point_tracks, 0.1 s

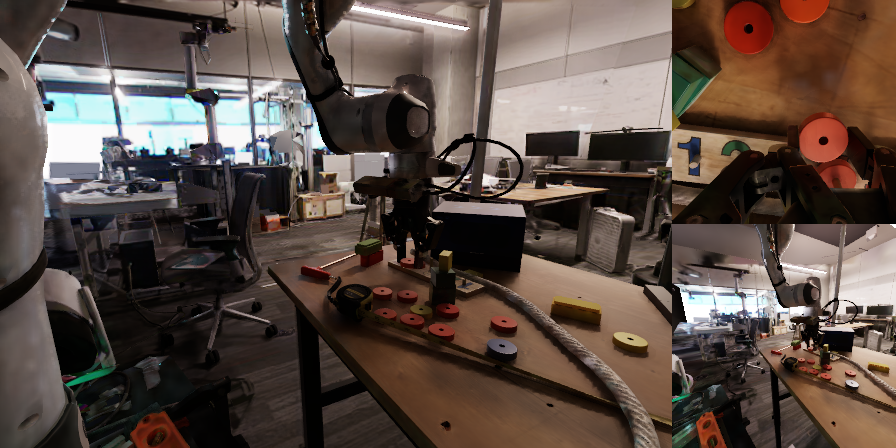R 151 73 694, 3 97 23, -64 -16 75, 35. Camera 269, -2 -98 -22
0: (411.3, 201.9, 0.666)
1: (421.2, 263.3, 0.673)
2: (399.3, 256.8, 0.715)

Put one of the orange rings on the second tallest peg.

0: (411.3, 179.3, 0.660)
1: (414.7, 239.6, 0.680)
2: (405.2, 238.4, 0.691)
